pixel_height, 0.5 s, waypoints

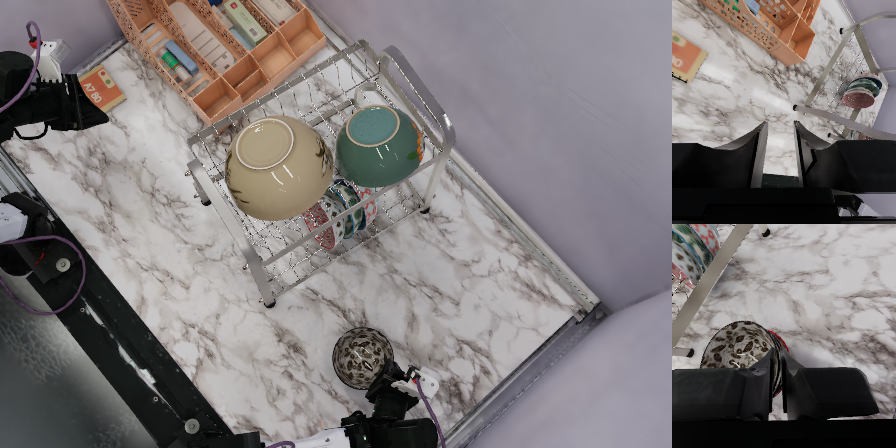R 101 1483 105, 26 44 86, 87 27 -41, 6. L -457 1351 563, 60 65 46, 80 -54 -28, 35. Camera 1592, 0 97 25, 100 0 0

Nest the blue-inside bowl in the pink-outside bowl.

R390368112500500499515 L096114241500500501501
